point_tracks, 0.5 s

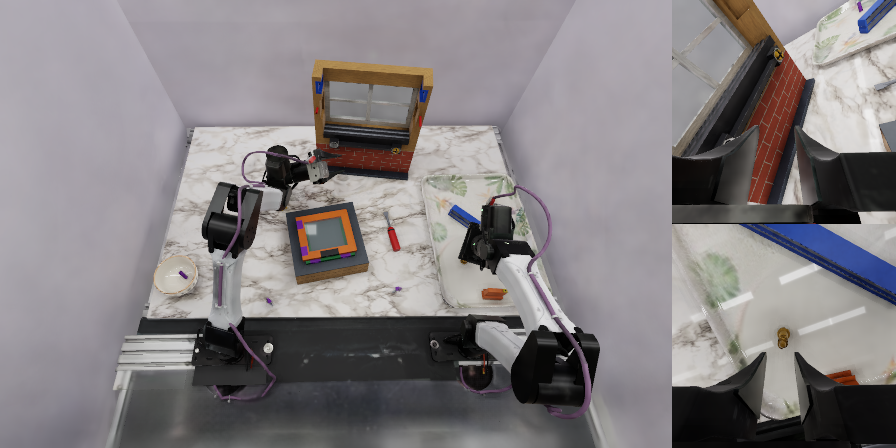R 370 85 963, 15 -4 99, 95 27 -13, 30. L 9 -178 1036, 97 -24 11, 23 97 9, 40. Camera 949, 0 -50 -87
0: (481.8, 261.0, 0.844)
1: (461.3, 252.2, 0.966)
2: (479.5, 257.4, 0.960)
10: (299.6, 172.6, 1.022)
11: (341.5, 173.7, 1.038)
12: (336.9, 153.8, 1.033)

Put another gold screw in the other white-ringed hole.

0: (481.8, 264.6, 0.848)
1: (461.1, 257.2, 0.970)
2: (479.5, 262.1, 0.963)
10: (299.6, 172.6, 1.022)
11: (341.5, 173.7, 1.038)
12: (336.9, 153.7, 1.033)
